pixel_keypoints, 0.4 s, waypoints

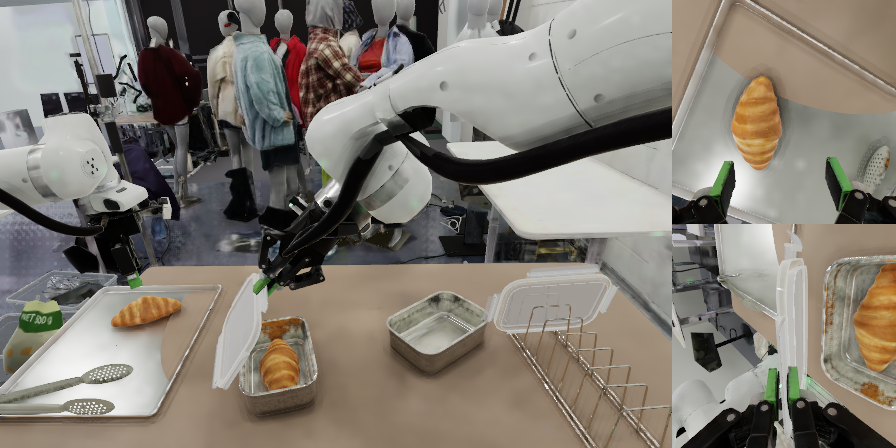R -119 106 666, -69 71 16, 70 59 41, 6. L -425 113 857, 14 89 44, 45 34 -82, 77. Camera 554, -5 -91 -41

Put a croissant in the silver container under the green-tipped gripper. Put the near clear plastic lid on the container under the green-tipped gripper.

R478520500424590502434600498 L274503514295594508297562516
